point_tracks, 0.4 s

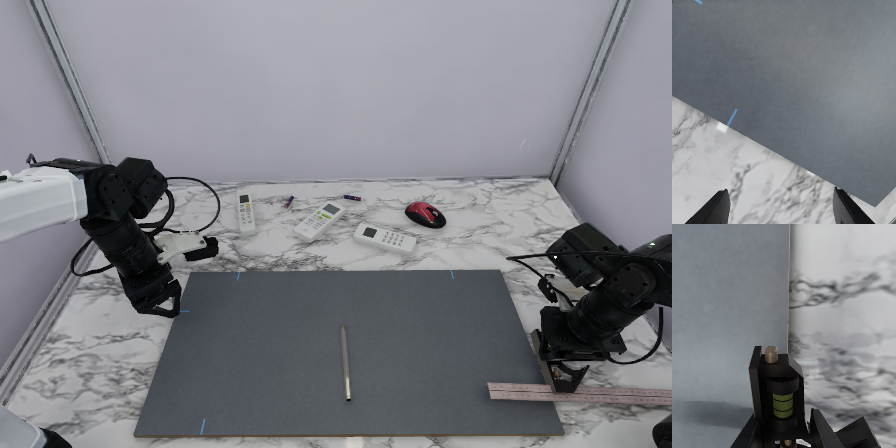R 341 203 668, -10 64 76, 99 7 8, 29. L -274 119 688, 15 69 71, 54 54 -64, 60. Camera 656, -1 -76 -65
0: (597.3, 317.4, 0.576)
1: (538.9, 352.8, 0.666)
2: (568.5, 354.1, 0.670)
10: (129.4, 249.6, 0.603)
11: (173.6, 314.6, 0.662)
12: (159.2, 282.1, 0.714)

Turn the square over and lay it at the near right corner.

0: (598.6, 334.1, 0.586)
1: (558.8, 376.5, 0.668)
2: (571.5, 376.7, 0.668)
10: (130.1, 248.8, 0.605)
11: (174.7, 313.8, 0.663)
12: (160.0, 280.9, 0.716)
